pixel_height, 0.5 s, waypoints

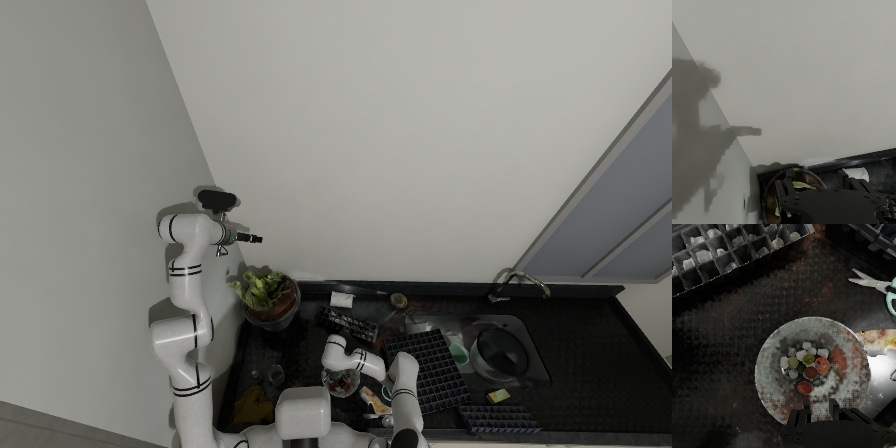R 7 1170 305, 0 100 0, 72 0 -70, 28. L -271 663 581, 8 79 61, 98 3 -17, 62. Camera 1255, 1 72 70, 100 -1 0

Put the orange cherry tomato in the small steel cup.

R333381079500516500499
